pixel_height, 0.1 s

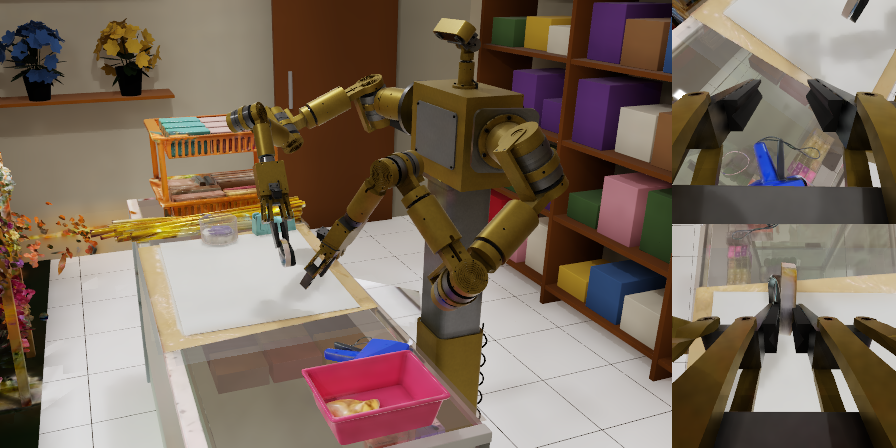R -149 692 1755, 18 86 -48, -94 0 -35, 12. L -54 683 1501, -41 81 43, 57 -14 81, 48. Camera 872, 0 34 94, 100 0 0

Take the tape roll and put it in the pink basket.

R282242180500500500488 L306265195505522510502
